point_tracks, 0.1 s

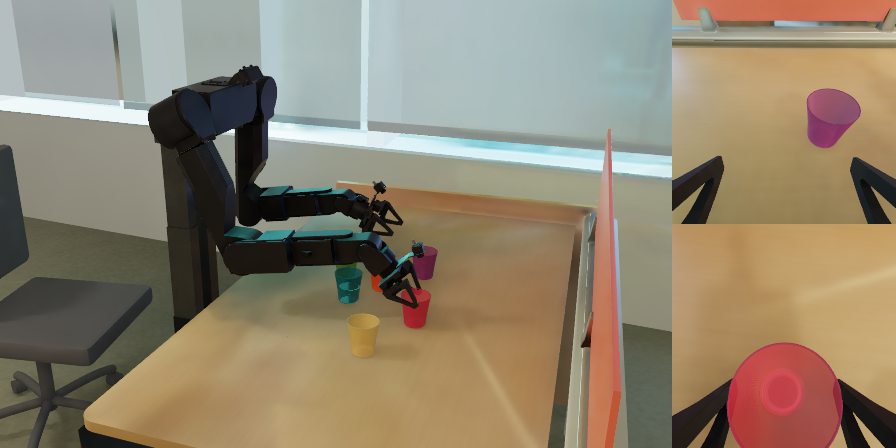R 195 179 1724, 68 73 9, -22 33 -92, 73. L 172 9 2075, 86 47 -19, -36 30 -88, 99. Camera 836, 0 -94 -34
0: (382.4, 261.8, 1.713)
1: (417.7, 289.2, 1.767)
2: (413.1, 305.3, 1.682)
10: (359.1, 208.1, 2.098)
11: (388.5, 233.4, 2.023)
12: (400.0, 220.9, 2.128)

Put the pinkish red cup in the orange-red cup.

0: (382.4, 261.2, 1.712)
1: (417.6, 289.3, 1.762)
2: (413.5, 303.8, 1.684)
